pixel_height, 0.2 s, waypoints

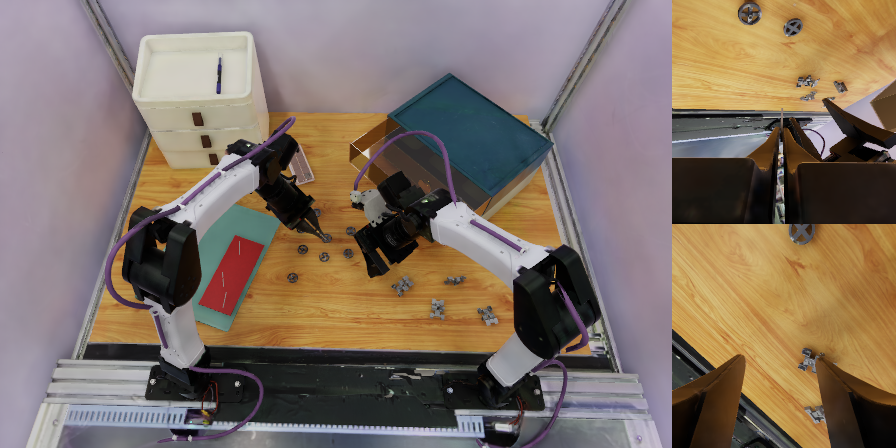R 88 862 406, -44 89 11, 68 25 69, 61. L -49 817 462, 46 89 -4, 71 -34 62, 0. Camera 957, -1 86 51, 100 1 0

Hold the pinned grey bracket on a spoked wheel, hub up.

R393273073485504468501 L311229131498479529499
